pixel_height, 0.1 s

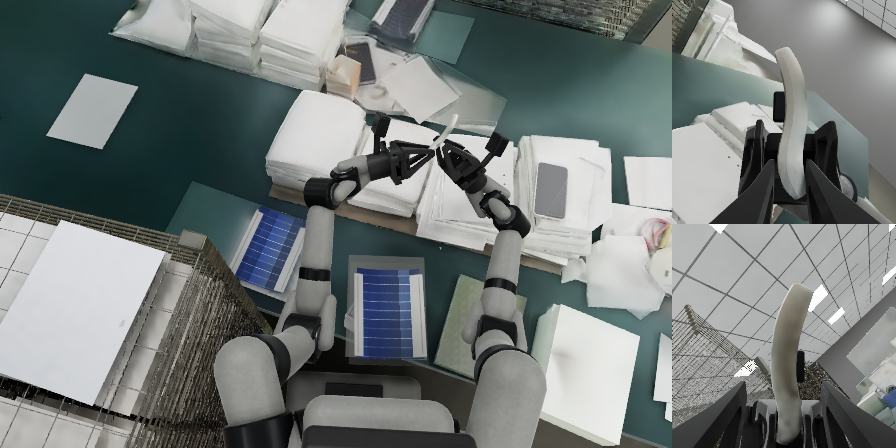R 222 873 545, -66 -67 34, -19 59 79, 46. L 191 884 535, 96 -6 26, 18 -60 -78, 20. Camera 1212, 0 92 39, 100 0 0

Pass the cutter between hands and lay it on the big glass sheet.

R445147333499501499501 L426150333499500499480
